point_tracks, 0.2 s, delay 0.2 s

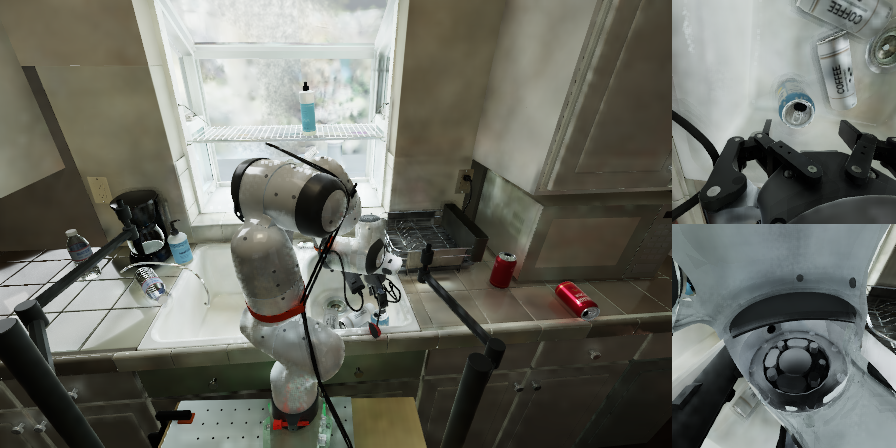R 144 276 1069, 15 86 49, -26 -44 86, 87. Camera 735, 0 -88 -48
0: (374.5, 276.8, 1.010)
1: (383.8, 314.5, 1.023)
2: (372.2, 293.9, 1.115)

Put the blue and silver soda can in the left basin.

0: (376.5, 292.5, 1.040)
1: (385.5, 329.0, 1.052)
2: (374.0, 307.7, 1.144)
